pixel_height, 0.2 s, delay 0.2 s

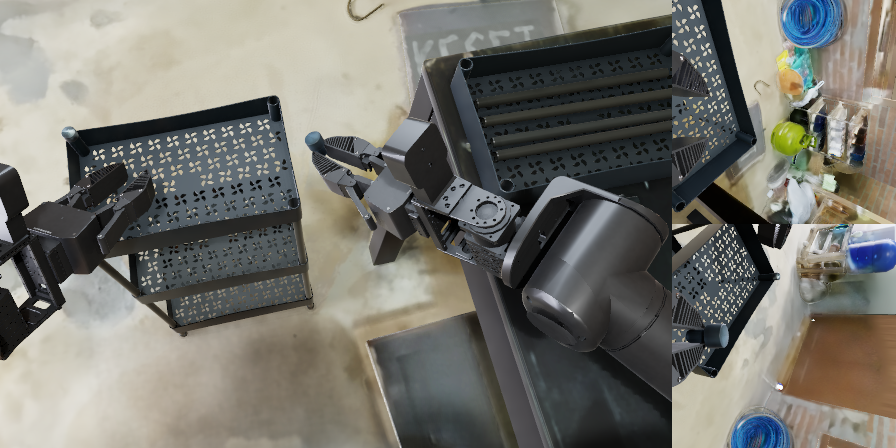R -10 670 336, -71 42 57, 60 -6 80, 10. L -251 714 328, 40 44 80, 91 -24 -33, 34. Camera 1467, 0 94 35, 100 0 0

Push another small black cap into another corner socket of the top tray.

R259144754503503511490 L175140782494505493501
